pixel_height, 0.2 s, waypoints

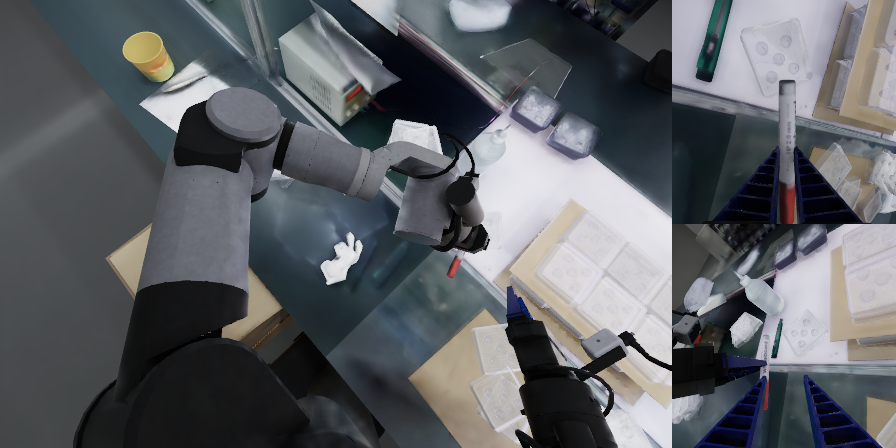R 332 558 21, 18 48 86, 67 58 -47, 39. L 277 630 133, 55 83 -3, 75 -51 -41, 16. Camera 751, 0 96 28, 100 0 0

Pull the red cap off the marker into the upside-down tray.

R497287179507504513501 L468238130493508486484
